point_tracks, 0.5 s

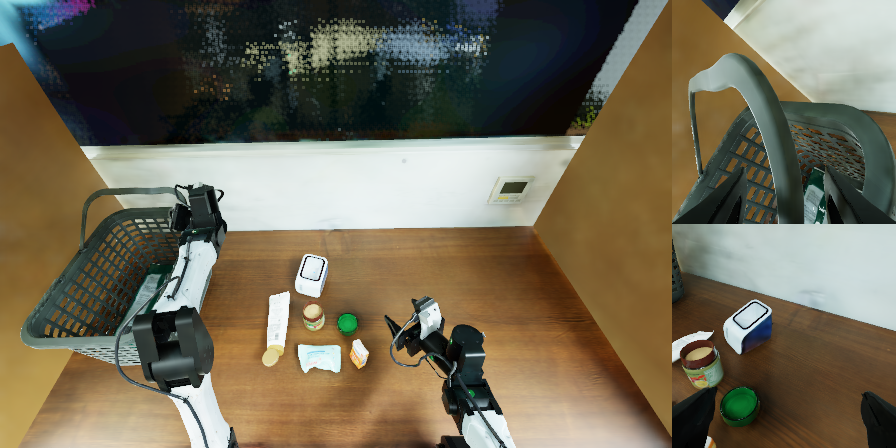R 166 220 732, -51 -45 74, 85 -39 36, 79. L -442 -30 826, -77 -21 60, 59 11 80, 46. Camera 894, -2 -69 -73
0: (439.0, 347.9, 0.643)
1: (386.6, 321.6, 0.714)
2: (417.0, 302.1, 0.749)
10: (201.1, 222.5, 0.755)
11: (191.5, 215.1, 0.853)
12: (167.8, 211.9, 0.800)

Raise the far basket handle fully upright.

0: (439.0, 347.9, 0.643)
1: (386.4, 321.8, 0.714)
2: (417.2, 301.9, 0.749)
10: (194.3, 223.0, 0.719)
11: (183.4, 212.8, 0.813)
12: (157.6, 215.7, 0.760)
